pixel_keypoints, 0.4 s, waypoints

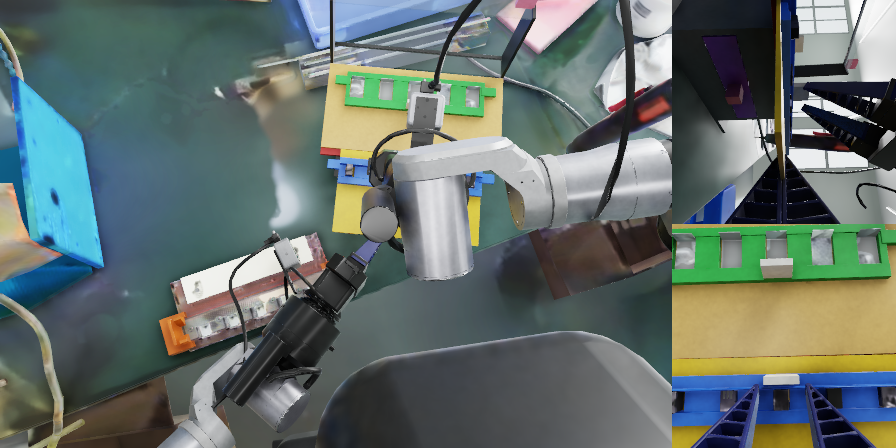R 111 -83 820, 6 -31 95, 99 10 -3, 37. L 72 6 834, 58 -79 20, 0 -24 -97, 3. Camera 919, 0 -24 -97

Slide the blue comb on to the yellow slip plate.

R587417452558381457602386457 L501605500549503502548508497
